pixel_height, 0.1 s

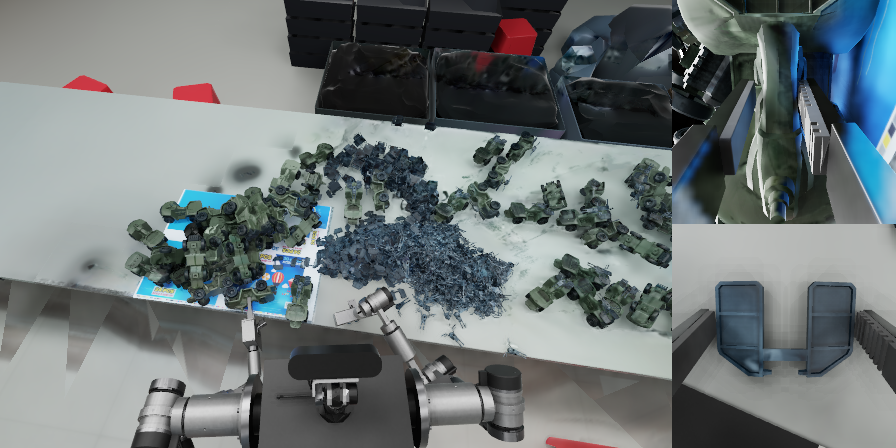R 74 1370 484, -8 96 26, 96 0 29, 65. L -317 1342 530, -19 0 98, 0 100 0, 21. Camera 1384, 1 83 55, 100 -1 0

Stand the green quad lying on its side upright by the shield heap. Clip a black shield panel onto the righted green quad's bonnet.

R352317013499500500460 L250302042500500500479
